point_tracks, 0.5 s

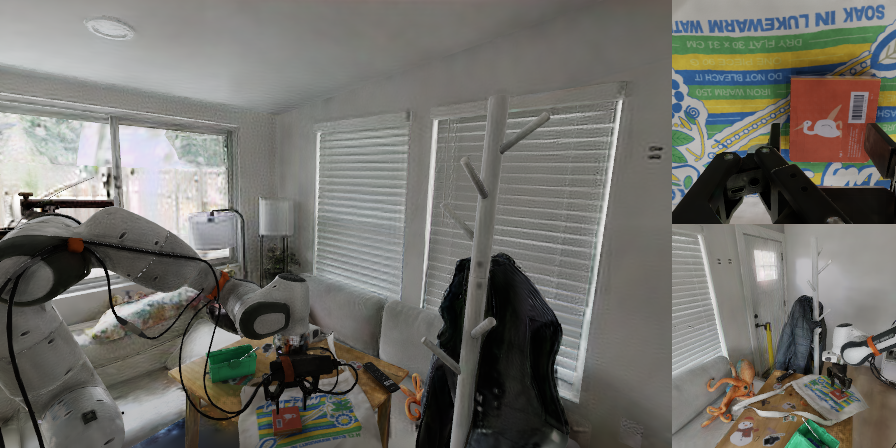R -114 466 841, -3 99 15, -97 1 -26, 65. Camera 629, 4 -99 -14
0: (291.5, 364.3, 0.824)
1: (307.6, 405.7, 0.852)
2: (274.0, 410.9, 0.830)

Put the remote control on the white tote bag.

0: (289.0, 357.0, 0.822)
1: (305.2, 398.9, 0.850)
2: (271.0, 403.8, 0.828)
